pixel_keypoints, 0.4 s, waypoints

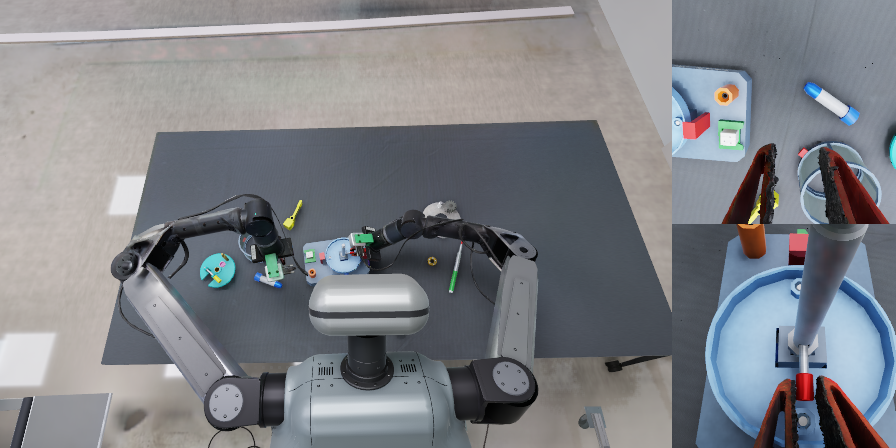R 56 90 1161, -68 38 62, -15 -91 40, 8. L -163 106 1019, 5 53 85, -98 20 -7, 23. Camera 1189, -2 -40 -92

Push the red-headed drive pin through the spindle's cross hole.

R544523500516547502515539498 L434525500436558500449554500
